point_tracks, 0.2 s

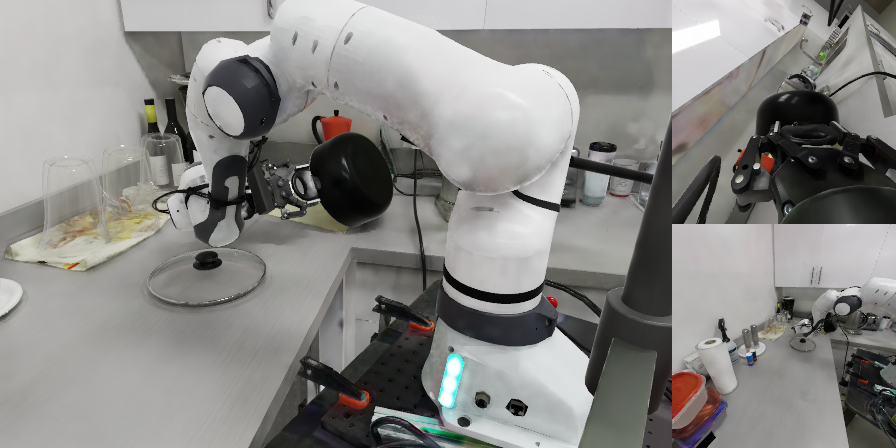R -53 -100 1144, 89 -24 37, 30 95 -10, 84. Camera 491, 0 -92 -38
0: (267.8, 194.0, 1.099)
1: (308.0, 163.4, 1.149)
2: (320.6, 203.2, 1.138)

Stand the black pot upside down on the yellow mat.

0: (264.7, 200.6, 1.119)
1: (304.9, 180.8, 1.182)
2: (312.9, 203.6, 1.169)
